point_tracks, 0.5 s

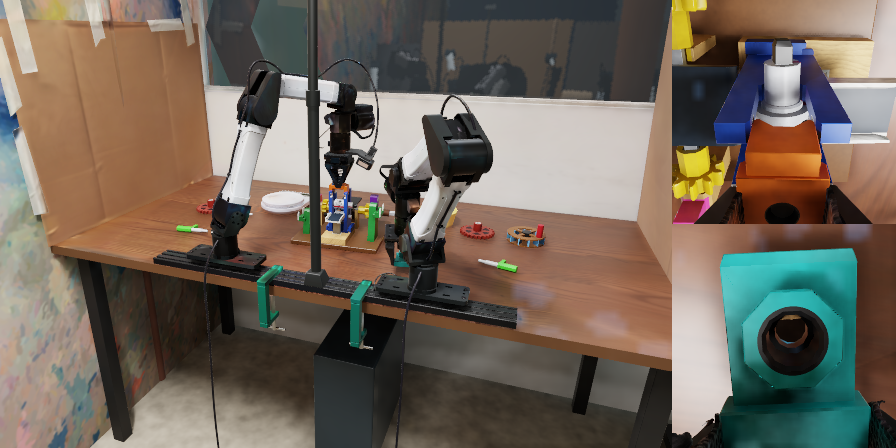R 172 93 1247, 3 84 54, 99 5 -14, 52. L 10 -117 1412, -1 94 35, -28 33 -90, 32. Camera 575, 0 -93 -36
0: (406.9, 220.8, 1.182)
1: (390.2, 260.4, 1.252)
2: (419.2, 262.2, 1.242)
10: (340.2, 140.6, 1.370)
11: (337.0, 185.0, 1.388)
12: (342.0, 180.3, 1.435)

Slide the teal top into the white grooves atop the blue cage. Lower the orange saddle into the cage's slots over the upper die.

0: (407.0, 220.9, 1.182)
1: (398.3, 260.9, 1.249)
2: (411.0, 261.7, 1.245)
10: (339.6, 145.5, 1.371)
11: (338.5, 188.2, 1.405)
12: (340.4, 186.2, 1.423)
